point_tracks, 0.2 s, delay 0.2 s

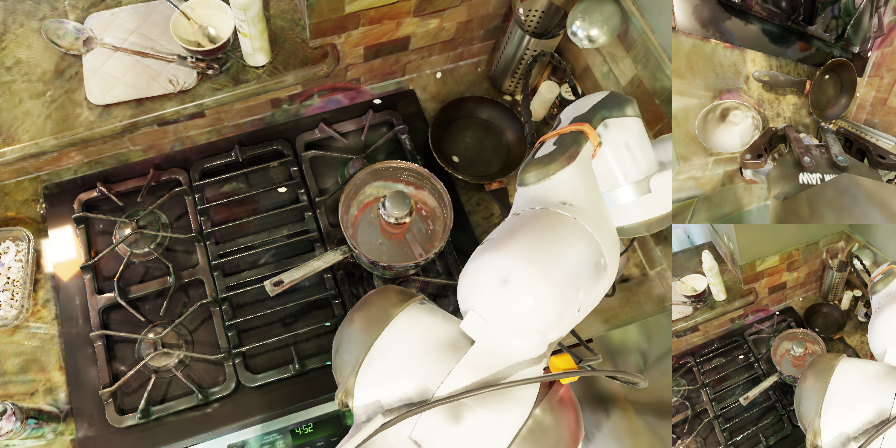R 393 -65 991, -16 2 99, -39 -92 -5, 36. Camera 1041, 0 -36 -93
0: (604.4, 180.1, 0.873)
1: (567.4, 201.2, 0.992)
2: (555.4, 171.8, 0.990)

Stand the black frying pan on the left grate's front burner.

0: (595.1, 176.3, 0.895)
1: (558.5, 196.9, 1.015)
2: (545.6, 168.4, 1.010)
